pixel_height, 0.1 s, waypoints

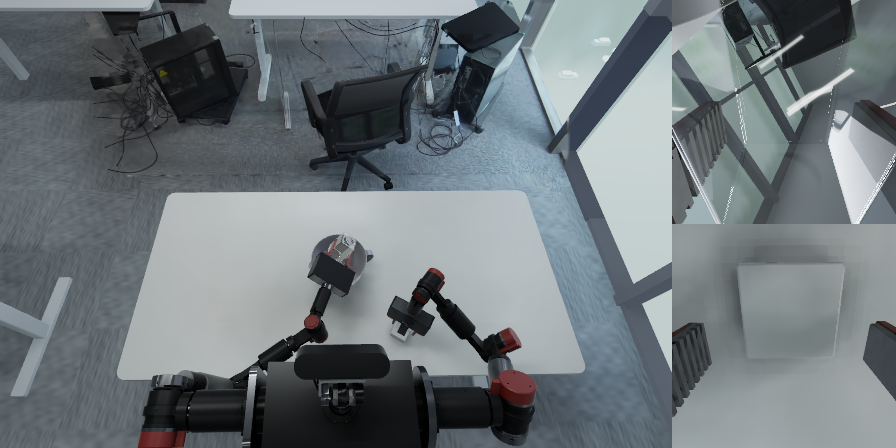R 252 1304 392, 0 100 0, -85 0 52, 70. L 33 1152 624, 32 9 94, -83 -46 33, 57. Camera 1369, 1 85 53, 100 -1 0

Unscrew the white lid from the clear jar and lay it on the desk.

R404327065500500500500 L342248215500500500460
